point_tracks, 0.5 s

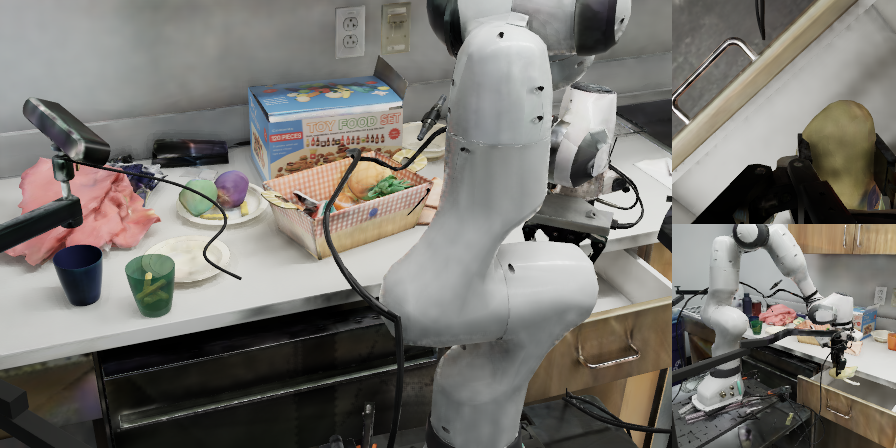R 380 90 1500, -2 87 50, -92 -21 33, 40. Camera 1016, 0 -87 -49
0: (567.7, 215.2, 1.441)
1: (575.0, 280.3, 1.490)
2: (539.8, 272.3, 1.510)

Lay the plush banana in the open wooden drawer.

0: (557.8, 254.1, 1.479)
1: (556.2, 311.2, 1.540)
2: (544.2, 308.6, 1.547)
